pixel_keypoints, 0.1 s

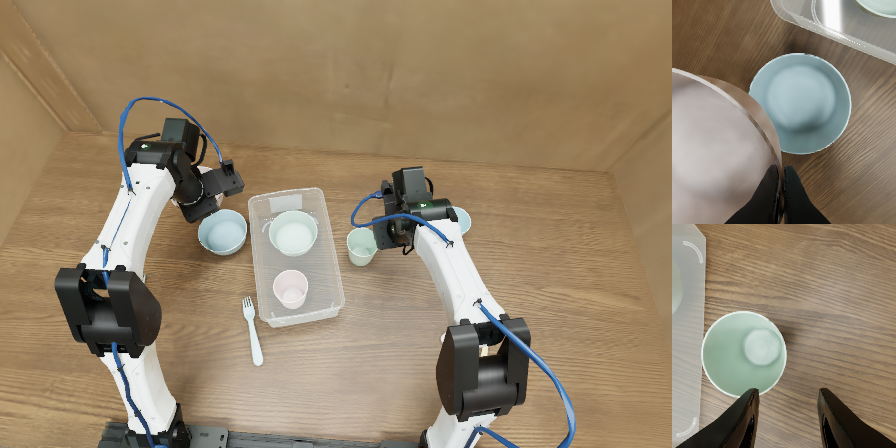R 112 22 879, -15 15 98, 97 -16 18, 34. L -282 -34 872, 1 28 96, 50 83 -25, 4. Camera 924, 2 -48 -88

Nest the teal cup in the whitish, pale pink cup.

R570508508538524504564516507 L390454471407487477402477475
